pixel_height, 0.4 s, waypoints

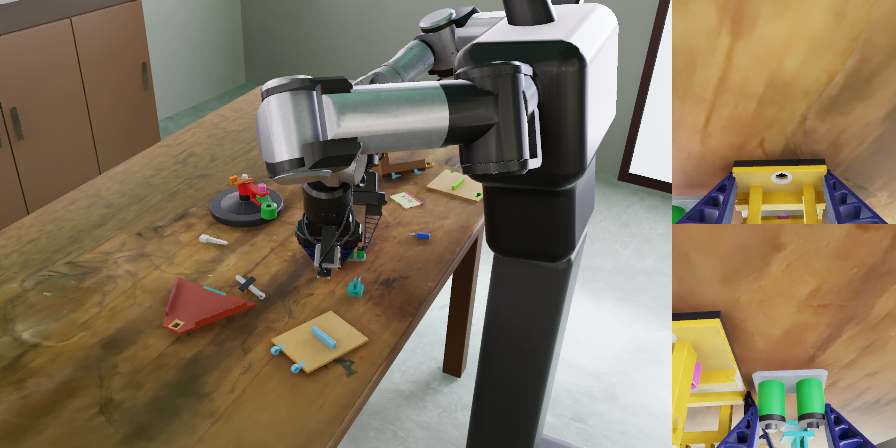R 41 756 1174, -3 87 -50, 100 0 -6, 36. L -12 775 1146, 0 97 25, -100 -1 6, 48. Camera 788, 0 51 86, 100 0 0

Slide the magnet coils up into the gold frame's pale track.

R352245034500500500464 L329262014500500500455
